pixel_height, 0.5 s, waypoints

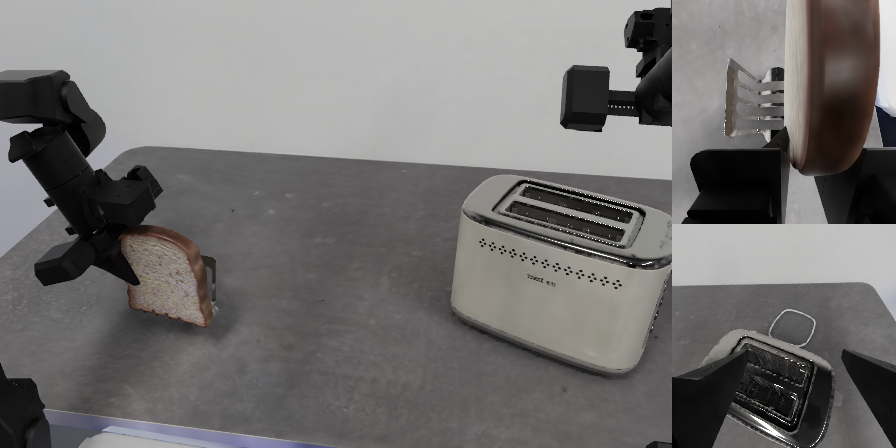R 333 245 635, 14 63 76, 98 0 -18, 86. L -252 438 628, 41 91 -3, -29 10 -95, 9. Camera 547, 0 50 86, 100 0 0

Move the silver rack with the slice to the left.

R637126302 L140292079500500500495
